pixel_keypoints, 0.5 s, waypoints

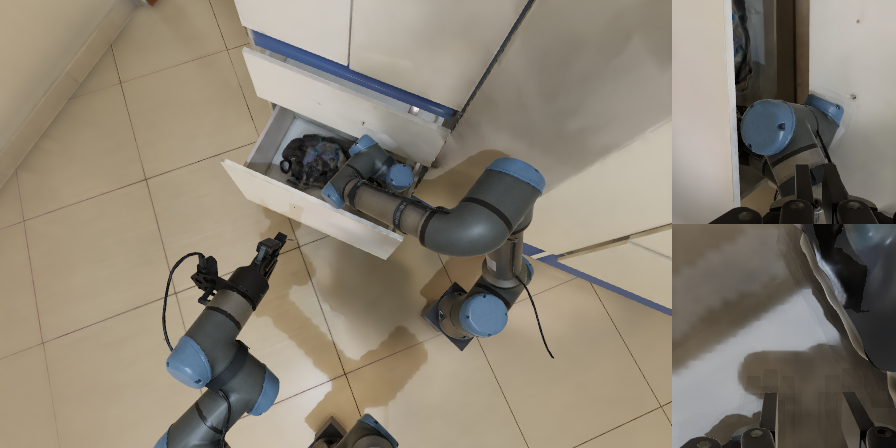R 128 -130 1261, -17 0 99, -56 -83 -10, 35. L -122 35 755, 36 -63 68, 21 -66 -72, 8. Camera 1269, 0 -26 -97

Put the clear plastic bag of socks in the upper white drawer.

R545440502539451502534436503 L416584500445520504444528496
